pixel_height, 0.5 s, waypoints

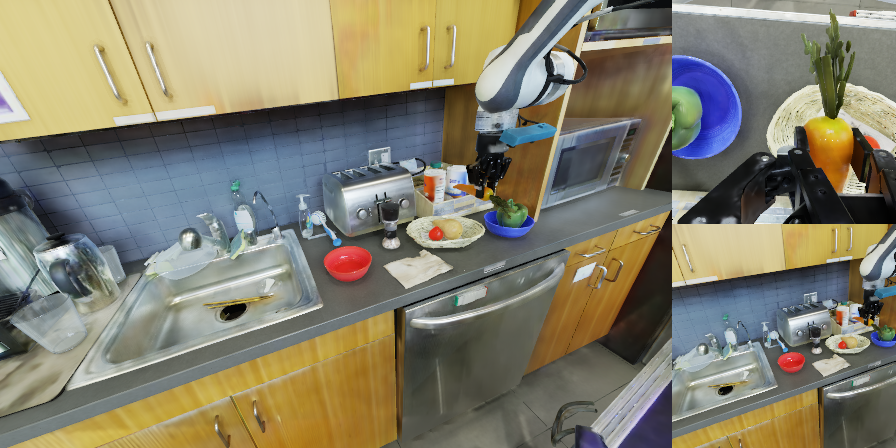R 395 271 671, 0 100 0, -93 0 -36, 34. Camera 451, -5 43 90, 99 12 0

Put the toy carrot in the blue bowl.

R514196147502502499466
